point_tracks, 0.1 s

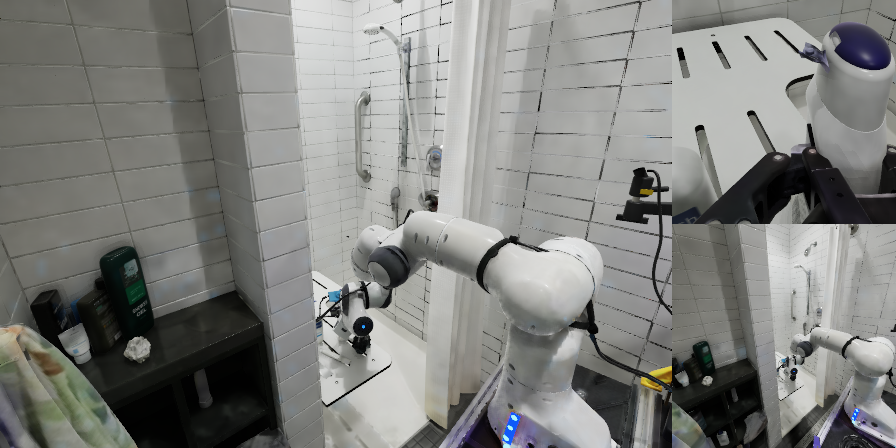R 28 357 1402, -18 5 98, 98 -11 19, 29. Camera 639, -4 -94 -34
0: (348.7, 312.6, 1.284)
1: (337.1, 307.6, 1.397)
2: (348.0, 305.8, 1.406)

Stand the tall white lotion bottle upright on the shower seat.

0: (348.5, 312.8, 1.282)
1: (340.0, 307.3, 1.398)
2: (344.5, 306.6, 1.402)
